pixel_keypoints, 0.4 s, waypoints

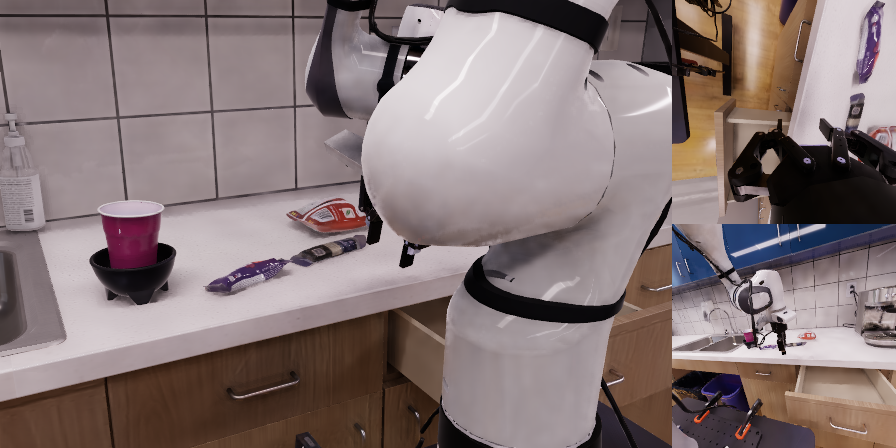R 78 39 933, -13 87 47, -62 -44 64, 67. Camera 568, 0 -96 -29

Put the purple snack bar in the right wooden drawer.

R447408559467537535428512539
